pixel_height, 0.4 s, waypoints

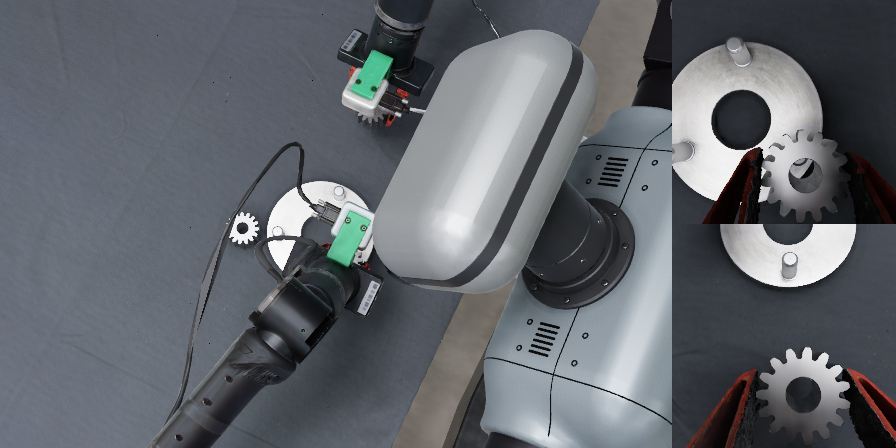R 47 1152 441, -22 87 -45, -89 0 45, 42. L 10 1174 249, 22 86 46, 89 1 -46, 42. Camera 1242, 0 97 24, 100 0 0

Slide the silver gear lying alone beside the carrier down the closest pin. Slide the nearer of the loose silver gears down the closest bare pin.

R374105090500500500458 L345263046498499499458
